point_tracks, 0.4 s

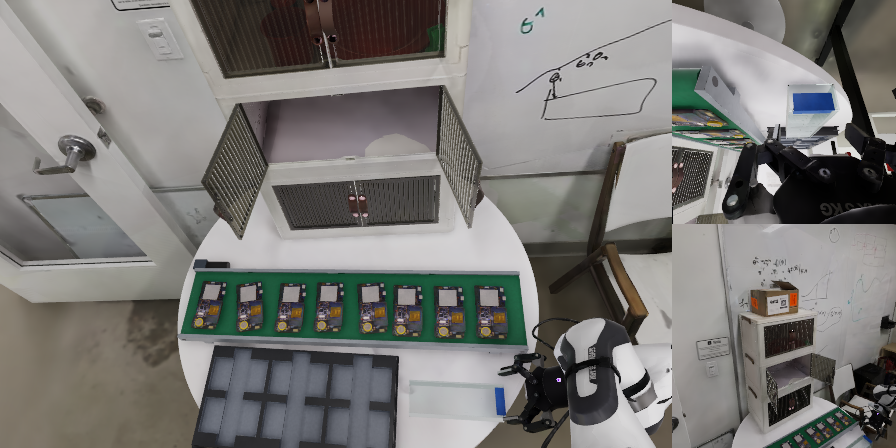R 342 356 1025, -62 37 69, -7 85 -52, 87. Camera 1166, -15 -52 -84
0: (555.4, 388.4, 0.942)
1: (498.9, 370.2, 1.052)
2: (504.1, 423.9, 0.997)

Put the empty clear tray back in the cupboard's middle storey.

0: (544.9, 393.8, 0.969)
1: (490.9, 375.4, 1.080)
2: (495.4, 427.9, 1.024)
